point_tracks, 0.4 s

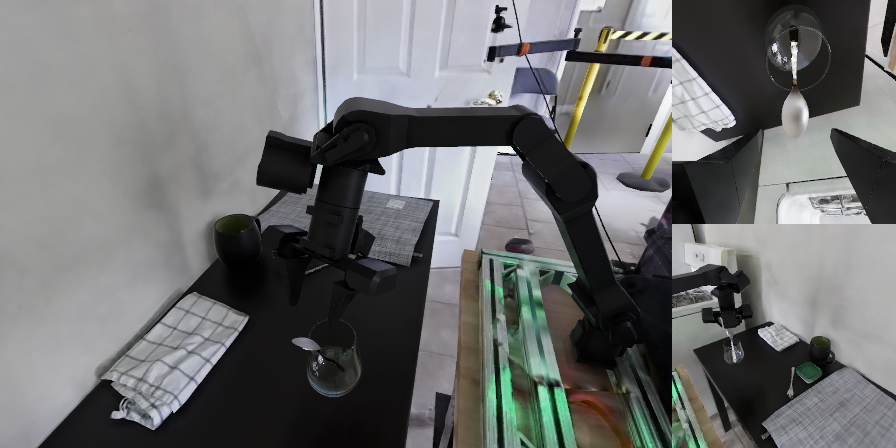R -31 112 486, -22 96 18, 79 29 -55, 63. Camera 539, -3 -85 -53
0: (332.9, 221.4, 0.464)
1: (290.4, 295.8, 0.509)
2: (337.5, 321.7, 0.464)

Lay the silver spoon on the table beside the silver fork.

0: (328.9, 241.8, 0.471)
1: (288.9, 314.1, 0.514)
2: (330.9, 339.6, 0.472)
